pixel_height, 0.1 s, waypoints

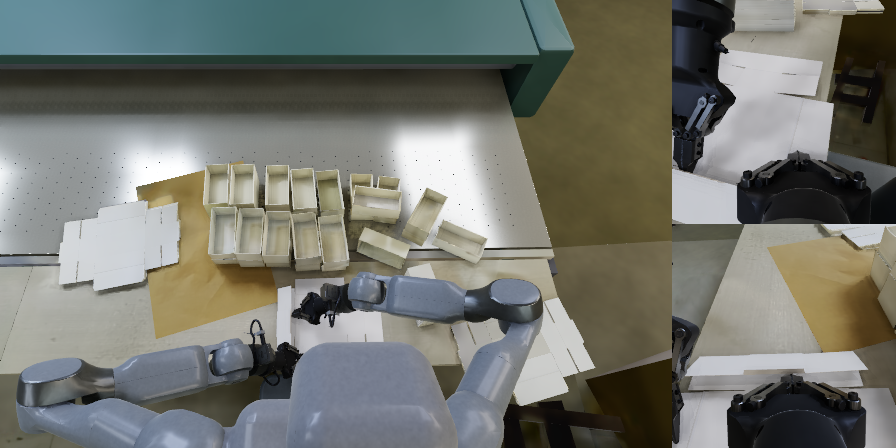R -113 1233 341, -69 72 -3, -4 0 100, 0. L -47 1233 220, 65 74 19, 28 0 -96, 0. Camera 1242, 2 88 47, 100 -2 0

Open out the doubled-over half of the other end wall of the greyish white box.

R281314034501500496500 L312359006499500501500
